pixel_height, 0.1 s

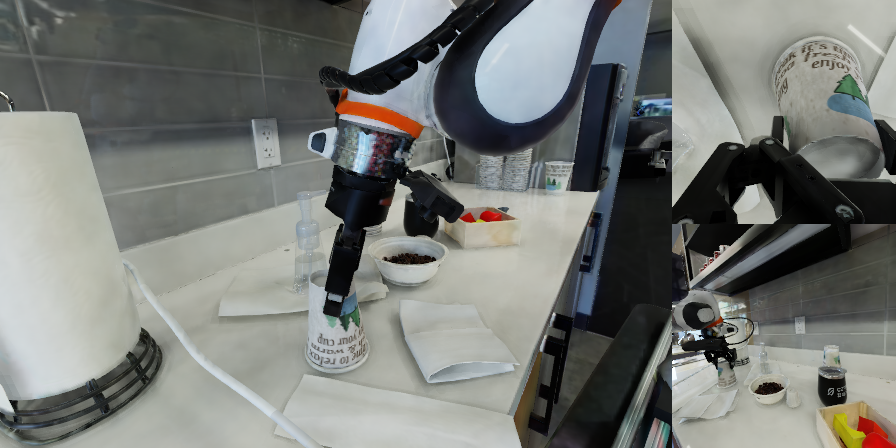R -12 216 379, -27 96 3, -14 0 -99, 66. Camera 302, -2 30 96, 100 6 0

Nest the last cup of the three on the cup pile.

R336274116500500500499
